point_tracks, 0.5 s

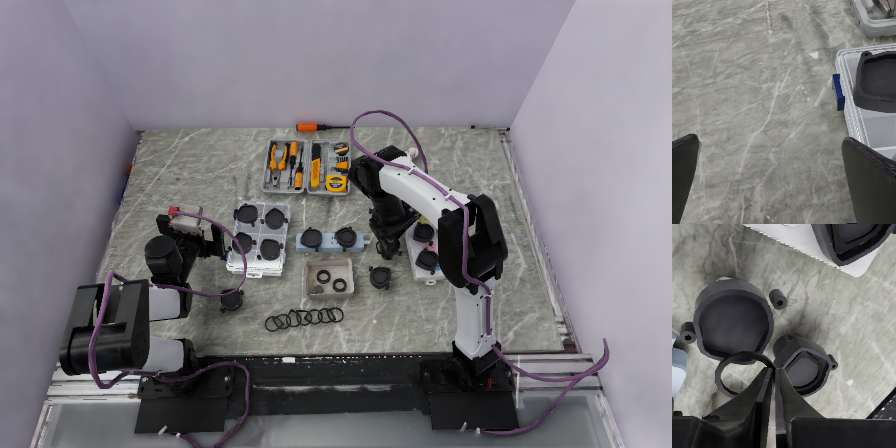R 128 53 982, 34 55 76, 51 57 -65, 3. L -323 4 1006, 12 -74 67, 99 17 0, 88. Camera 953, 1 -52 -85
0: (376.1, 217.7, 0.891)
1: (386.8, 243.2, 0.990)
2: (392.6, 249.1, 0.975)
10: (185.5, 265.2, 0.926)
11: (225.5, 229.4, 1.006)
12: (181.6, 222.1, 1.006)

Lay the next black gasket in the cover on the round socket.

0: (382.8, 209.6, 0.898)
1: (395.7, 240.0, 0.987)
2: (399.8, 245.1, 0.972)
10: (185.5, 265.2, 0.926)
11: (225.4, 229.4, 1.006)
12: (181.6, 222.1, 1.006)
